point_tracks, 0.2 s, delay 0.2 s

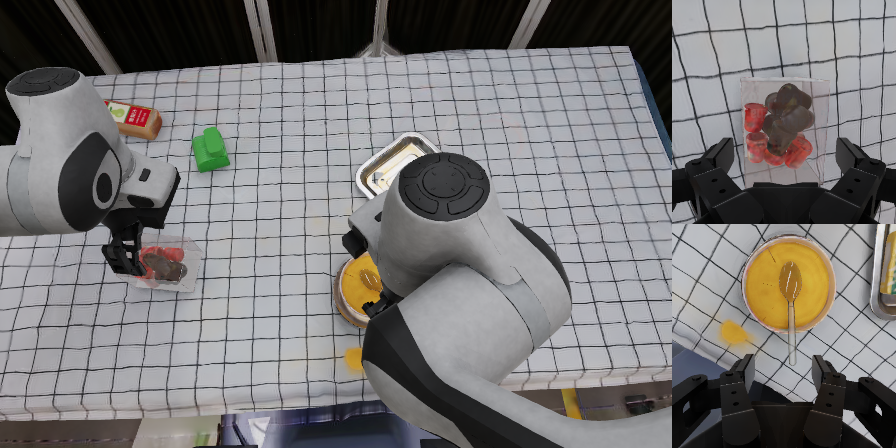R 96 112 628, 4 44 90, 79 -56 24, 50. L -312 40 717, -2 58 81, -8 81 -58, 85. Camera 779, 0 -38 -93
0: (411.5, 273.0, 0.520)
1: (383.7, 315.1, 0.620)
2: (419.6, 286.1, 0.636)
10: (120.9, 203.0, 0.619)
11: (138.0, 275.4, 0.686)
12: (159.1, 222.4, 0.747)

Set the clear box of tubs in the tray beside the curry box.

0: (419.8, 289.1, 0.492)
1: (384.9, 324.4, 0.596)
2: (422.8, 294.4, 0.611)
10: (122.4, 216.5, 0.631)
11: (140.6, 284.6, 0.702)
12: (160.4, 230.6, 0.760)
